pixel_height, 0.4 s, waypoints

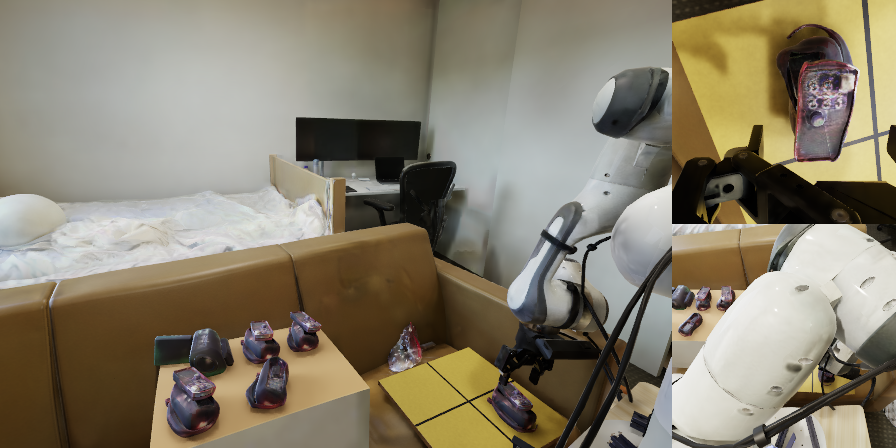R 463 621 687, -16 99 -2, -97 -16 -20, 85. Camera 776, 0 28 96, 100 0 0

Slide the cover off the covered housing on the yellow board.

R511384139495503504500
